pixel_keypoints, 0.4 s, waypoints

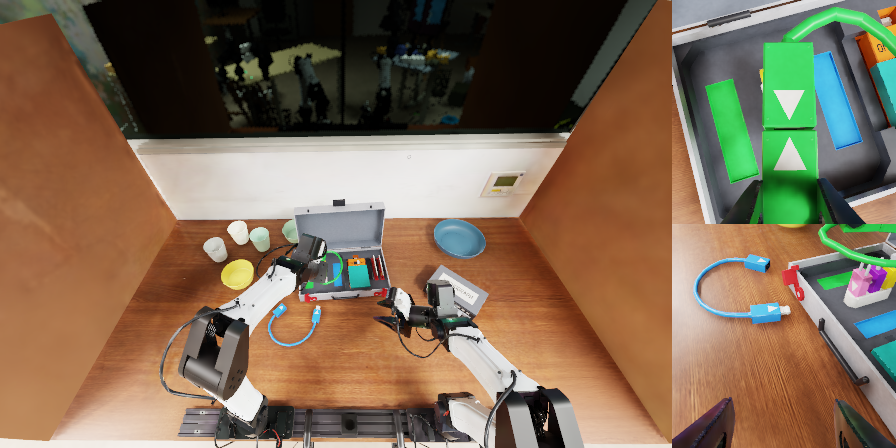R 129 258 762, -84 7 54, 33 -72 61, 44. L -64 154 864, 17 16 97, 97 12 -19, 24. Camera 878, -2 -68 -74

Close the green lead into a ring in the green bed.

R585638500541648496546614504 L472571544477568546472568536
